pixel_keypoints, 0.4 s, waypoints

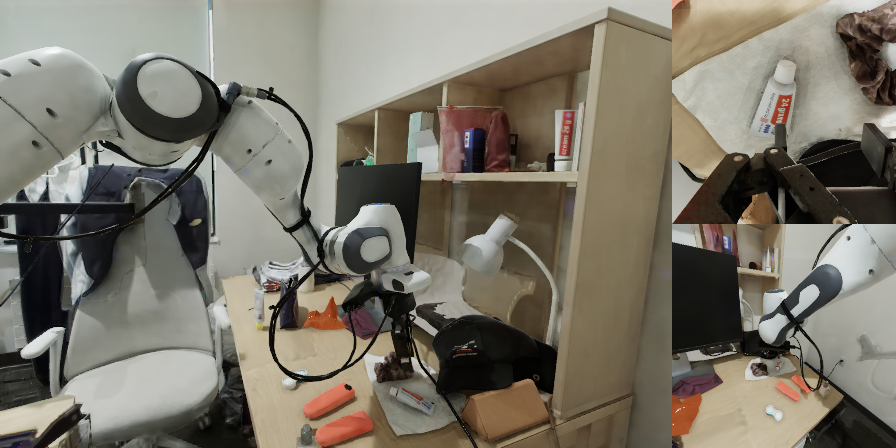R 157 297 714, 20 98 6, 27 -11 96, 59. Camera 461, 2 -99 -13

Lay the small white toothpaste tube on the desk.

R556640469568737459577710447
